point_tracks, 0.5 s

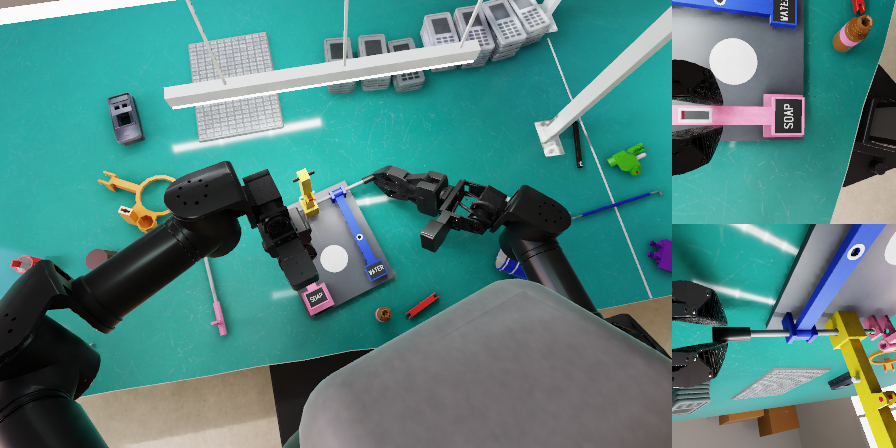R 97 -107 885, -78 -31 54, -22 -67 -71, 15. L -74 83 802, 13 49 86, -90 42 -11, 19. Camera 861, 0 -27 -96
0: (424.5, 191.7, 0.820)
1: (378.8, 183.5, 0.897)
2: (376.6, 172.0, 0.872)
10: (287.1, 237.3, 0.699)
11: (292.1, 267.3, 0.800)
12: (309.2, 259.2, 0.804)

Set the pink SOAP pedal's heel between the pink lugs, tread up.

0: (424.5, 191.7, 0.820)
1: (378.3, 181.0, 0.892)
2: (377.1, 174.5, 0.878)
10: (287.6, 238.2, 0.708)
11: (296.7, 265.9, 0.811)
12: (305.2, 261.8, 0.813)
